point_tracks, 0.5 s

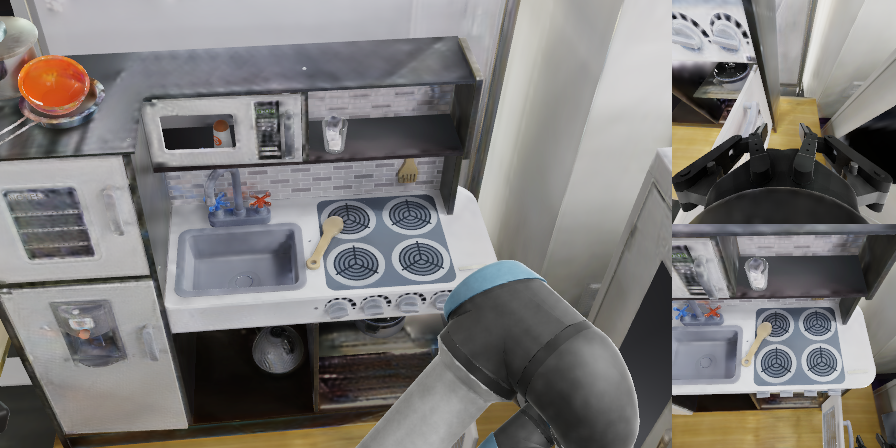R 333 294 1446, -12 -1 99, 99 -10 11, 51. Camera 1354, 1 -71 -70
0: (529.7, 388.9, 1.327)
1: (489.2, 377.1, 1.442)
2: (524.0, 372.6, 1.450)

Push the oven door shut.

0: (509.0, 391.8, 1.322)
1: (471.9, 378.6, 1.439)
2: (507.4, 375.9, 1.445)
